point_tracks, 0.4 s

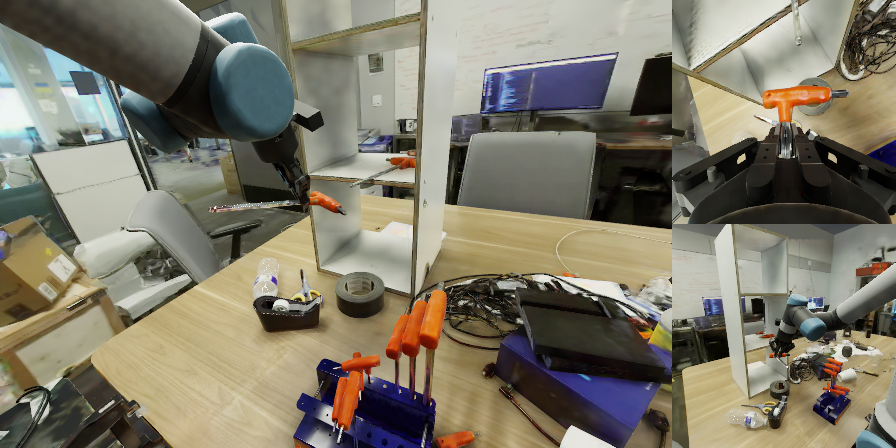R -72 -60 564, 25 64 72, 57 51 -65, 10. Camera 496, -8 -91 -42
0: (276.7, 145.0, 0.477)
1: (297.3, 191.6, 0.573)
2: (304.4, 198.1, 0.554)

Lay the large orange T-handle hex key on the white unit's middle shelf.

0: (275.5, 114.4, 0.466)
1: (297.7, 162.7, 0.569)
2: (305.1, 164.9, 0.559)
